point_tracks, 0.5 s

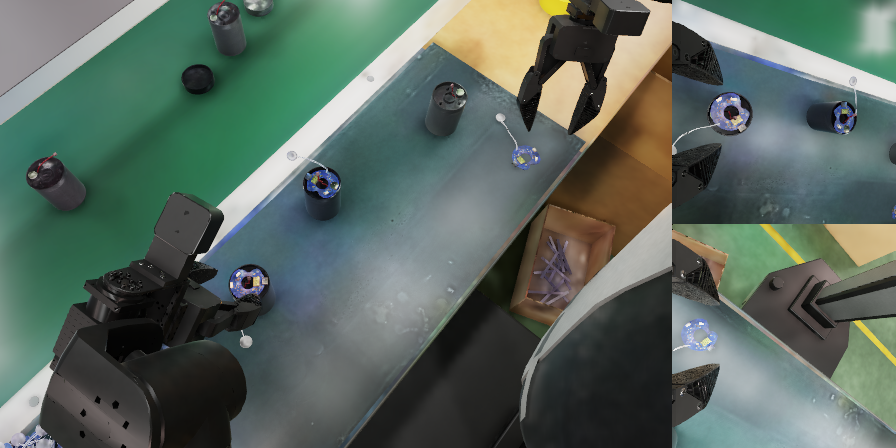R 333 -149 807, -5 80 60, -100 -9 3, 59. L -136 81 682, 26 -6 96, 85 48 -20, 59. Camera 792, 0 -39 -92
0: (575.0, 51.5, 0.735)
1: (575.6, 130.7, 0.806)
2: (524.2, 126.5, 0.808)
10: (183.4, 304.5, 0.566)
11: (257.7, 301.1, 0.674)
12: (208.9, 270.9, 0.690)

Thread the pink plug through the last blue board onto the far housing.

0: (566.9, 59.5, 0.758)
1: (569.4, 135.3, 0.829)
2: (518.8, 132.2, 0.831)
10: (183.4, 304.5, 0.566)
11: (258.0, 301.4, 0.674)
12: (208.6, 270.7, 0.690)
